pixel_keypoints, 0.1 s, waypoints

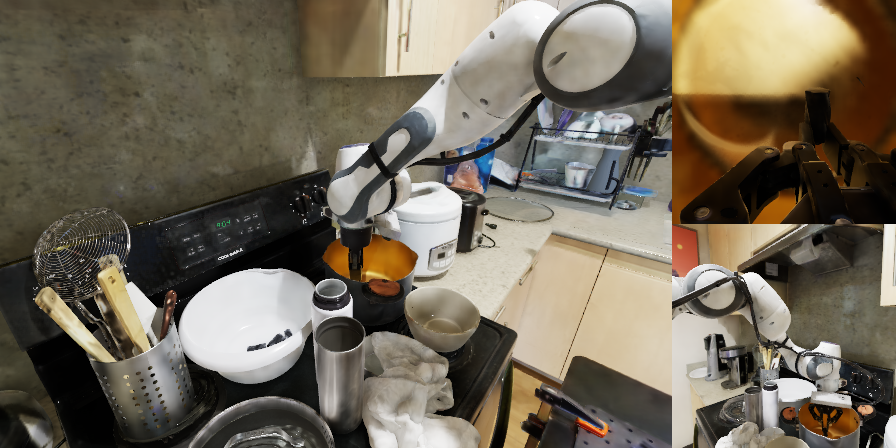R 51 148 834, 4 90 43, -8 43 -90, 11. Camera 542, -2 -91 -42

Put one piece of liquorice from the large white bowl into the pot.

R517534520517591513518598525
